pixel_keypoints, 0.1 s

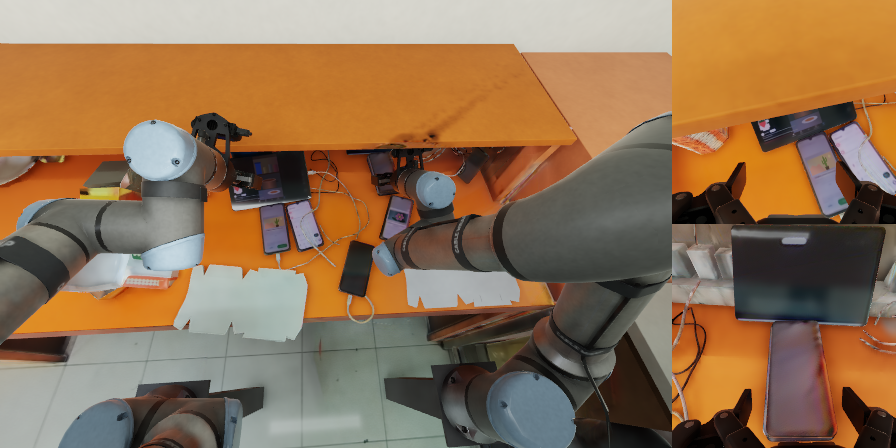R 173 -158 882, -15 -28 95, 98 -13 11, 87. L -242 -103 652, -6 -3 100, 98 17 7, 87. Camera 759, 3 -49 -87

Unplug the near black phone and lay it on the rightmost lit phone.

R567434500536430499570424500 L431469571463476557419460559
